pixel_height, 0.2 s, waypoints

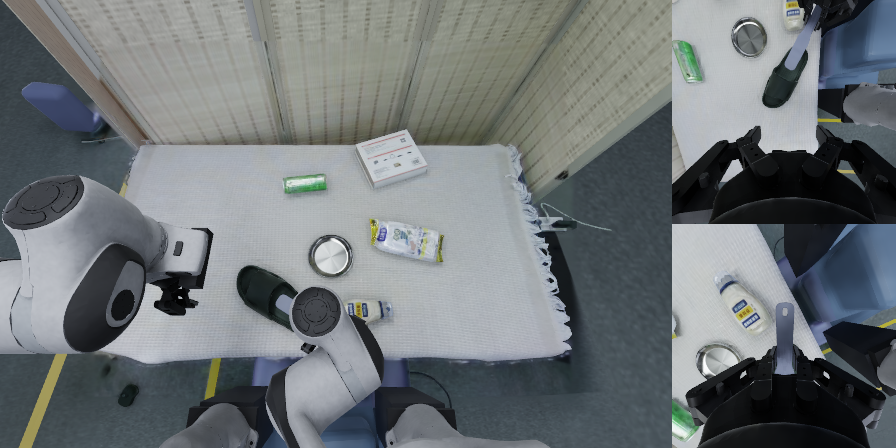R -25 752 44, -1 100 0, -50 -1 -86, 24. L -269 582 122, 3 100 -3, -1 -3 -100, 85. Camera 887, 1 92 39, 100 -1 0

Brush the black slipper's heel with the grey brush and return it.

R324328136501500499476
